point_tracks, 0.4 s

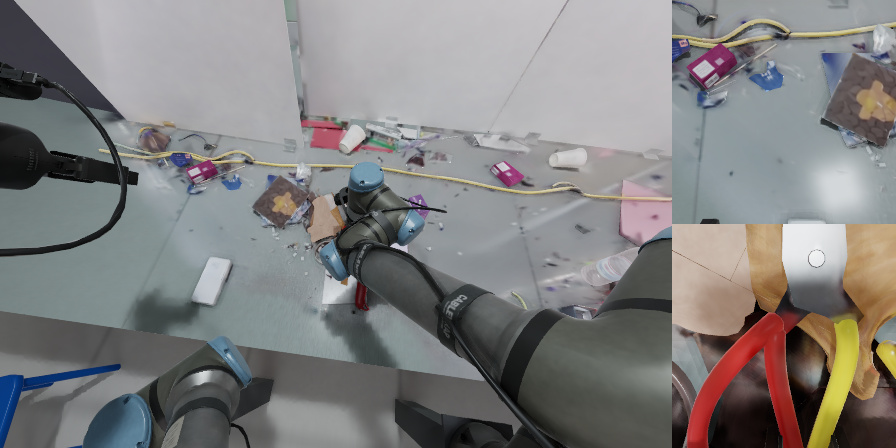R 67 55 807, 1 50 87, 92 -34 19, 24. L -374 -81 417, 5 -2 100, 99 14 -5, 88. Camera 764, 0 -49 -87
0: (359.6, 222.5, 0.703)
1: (350.6, 243.7, 0.803)
2: (363.1, 238.8, 0.811)
10: (14.8, 158.0, 0.298)
11: (141.4, 179.7, 0.415)
12: (79.9, 171.4, 0.420)

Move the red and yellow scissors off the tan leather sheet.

0: (368.6, 219.3, 0.627)
1: (361.0, 241.5, 0.730)
2: (367.2, 239.1, 0.734)
